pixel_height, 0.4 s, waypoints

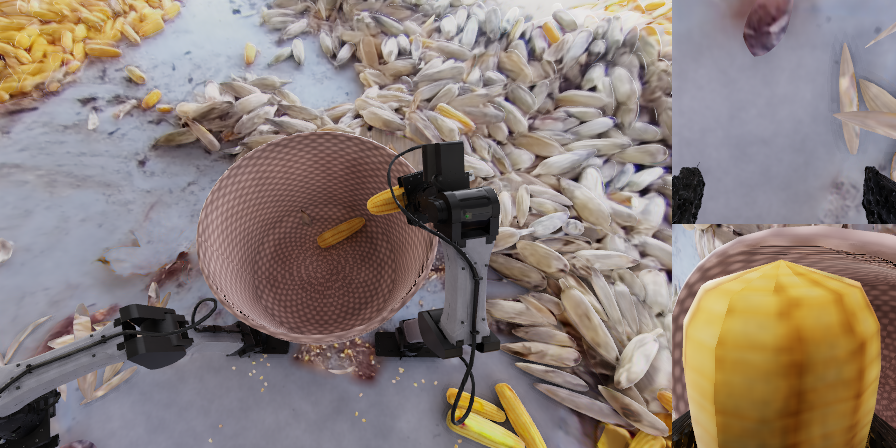R 152 534 387, -10 75 65, 26 65 -71, 56. L -611 712 -56, -25 96 -14, -48 1 88, 78. Camera 954, -2 86 51, 100 2 0

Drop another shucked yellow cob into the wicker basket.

R383189426512466492460 L051423241501499500499
